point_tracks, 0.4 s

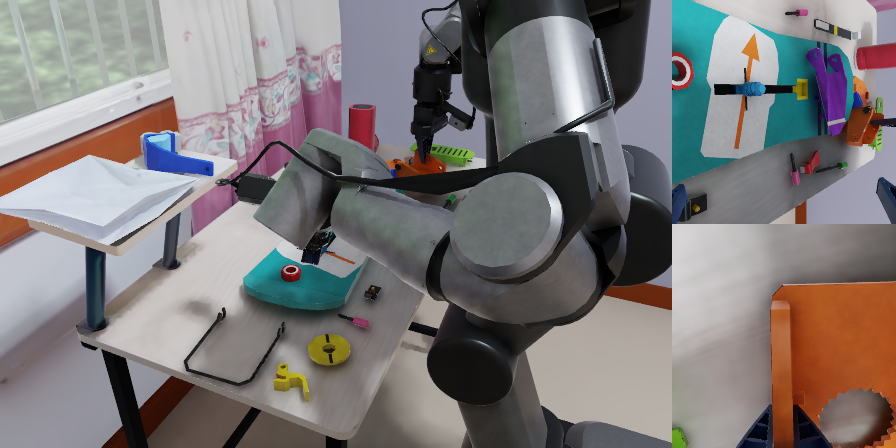R 222 -166 1392, 2 87 50, -58 41 -70, 9. L -21 -15 872, -1 10 100, 22 -97 9, 101. Camera 601, 0 -87 -50
0: (427.4, 111.7, 1.332)
1: (427.0, 156.1, 1.402)
2: (421.6, 159.8, 1.381)
10: (321.2, 204.5, 0.752)
11: (331.0, 177.4, 0.878)
12: (314.2, 251.9, 0.866)

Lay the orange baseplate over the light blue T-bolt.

0: (418.5, 94.0, 1.263)
1: (417.0, 142.1, 1.330)
2: (413.0, 144.7, 1.316)
10: (321.0, 204.3, 0.752)
11: (330.9, 177.3, 0.878)
12: (314.1, 251.8, 0.866)
